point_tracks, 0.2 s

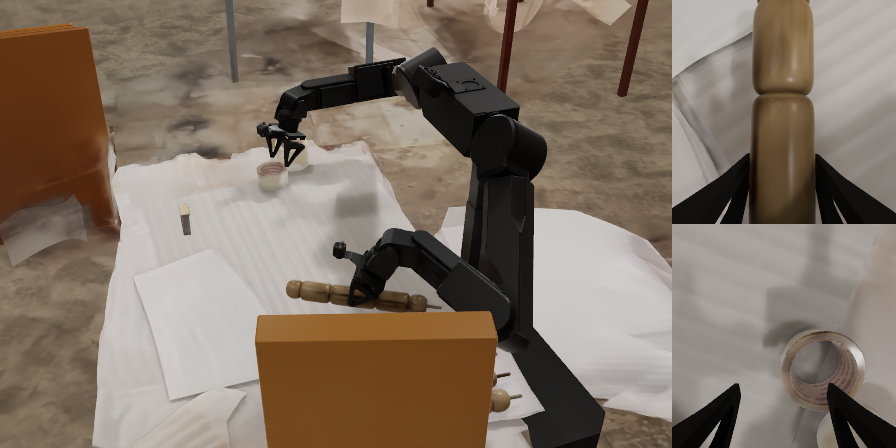R -162 -191 2284, -25 89 37, -65 -44 62, 67. L 43 161 1780, -47 67 58, 21 -55 81, 48. Camera 1239, 0 -83 -56
0: (289.8, 119.5, 2.240)
1: (289.4, 164.2, 2.257)
2: (271.4, 152.6, 2.311)
10: (381.6, 261.3, 1.711)
11: (357.7, 286.0, 1.807)
12: (351.9, 304.7, 1.752)

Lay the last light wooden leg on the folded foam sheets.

0: (289.9, 119.4, 2.240)
1: (289.5, 164.3, 2.257)
2: (271.2, 152.5, 2.311)
10: (392.7, 264.0, 1.690)
11: (364.2, 295.4, 1.765)
12: (363.3, 302.7, 1.744)
